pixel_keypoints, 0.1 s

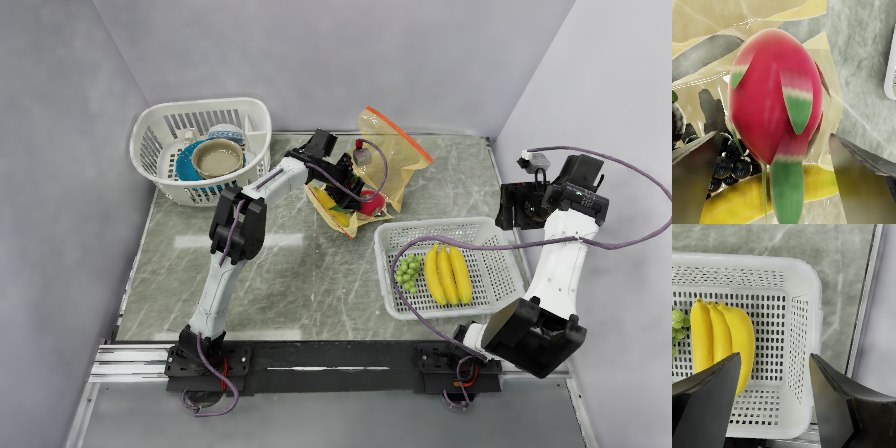R 407 -12 853, -9 -11 99, 99 -9 8, 54. L 53 -81 1069, 77 25 59, 30 68 -67, 87. Camera 962, 1 -51 -86

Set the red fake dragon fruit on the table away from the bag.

R706501500657494500689490500 L492448525530484522517448526
